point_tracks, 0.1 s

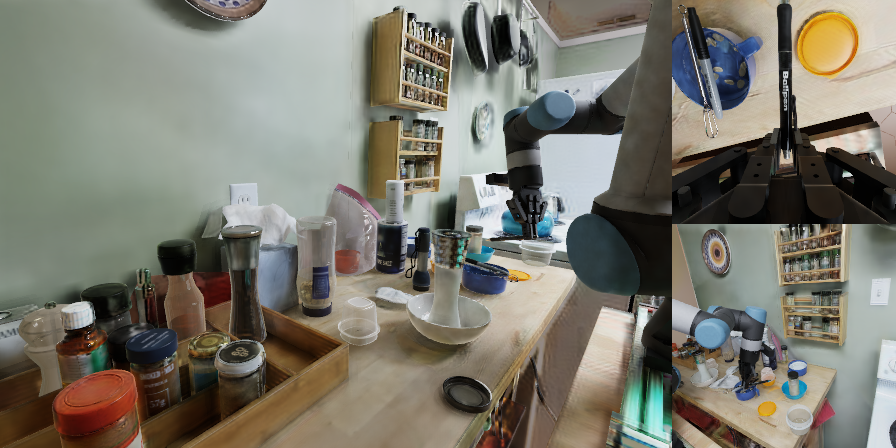R 471 19 818, 3 99 -11, 89 2 45, 10. Camera 311, 1 -98 -19
0: (525.5, 183.4, 0.831)
1: (525.9, 231.7, 0.811)
2: (533.9, 231.9, 0.825)

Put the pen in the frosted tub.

0: (526.8, 173.5, 0.905)
1: (533.2, 214.4, 0.860)
2: (539.7, 215.2, 0.865)
